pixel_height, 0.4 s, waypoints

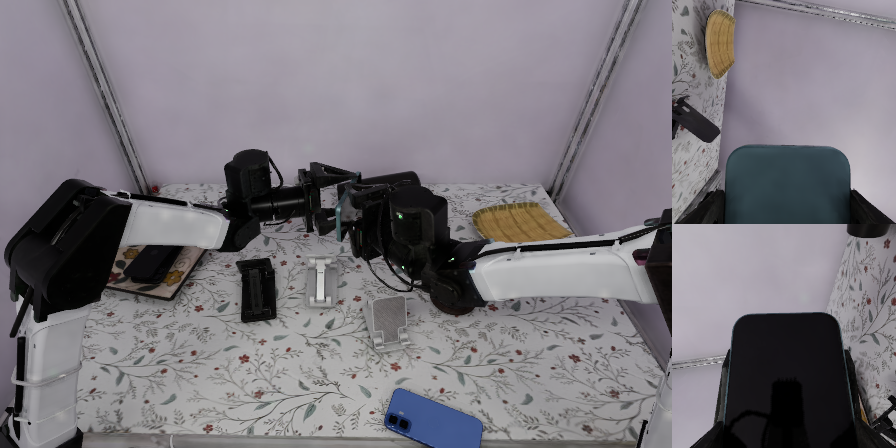R 23 428 550, -49 14 86, 2 99 -15, 72. L 19 435 594, 97 3 23, -1 -99 16, 72. Camera 668, -1 65 76, 100 1 0

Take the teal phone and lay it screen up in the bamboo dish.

R353208240500499500459 L351196232500500500523
